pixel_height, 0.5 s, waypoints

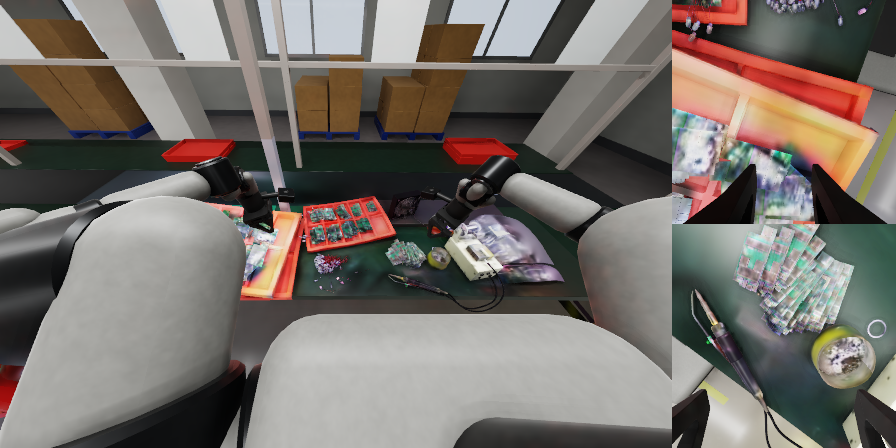R 334 449 415, -14 98 15, 76 1 65, 77. L -198 419 394, 19 98 5, 27 0 -96, 29. Base. Camera 669, 1 72 70, 100 -1 0

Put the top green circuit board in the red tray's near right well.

R437229220500500500500 L270227250500500500501 B525503501
